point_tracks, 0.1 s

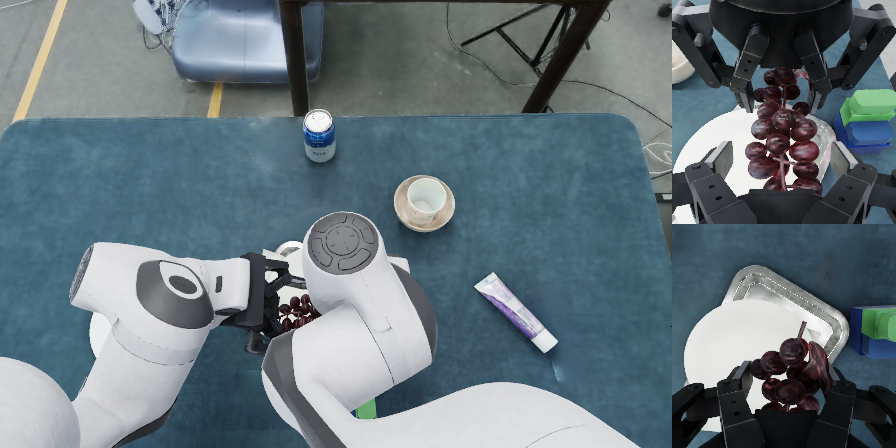R 9 142 746, 1 38 92, 2 92 -38, 57. L -54 141 736, 71 26 65, 2 92 -39, 82. Camera 882, -1 -38 -92
0: (341.9, 294.2, 0.635)
1: (341.1, 288.8, 0.760)
2: (342.3, 336.3, 0.731)
10: (237.9, 300.9, 0.658)
11: (301.9, 345.2, 0.716)
12: (302.5, 281.6, 0.756)

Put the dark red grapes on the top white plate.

0: (342.0, 294.3, 0.634)
1: (341.5, 300.9, 0.752)
2: (342.1, 323.7, 0.738)
10: (238.8, 300.9, 0.658)
11: (302.6, 331.5, 0.725)
12: (302.9, 293.5, 0.748)
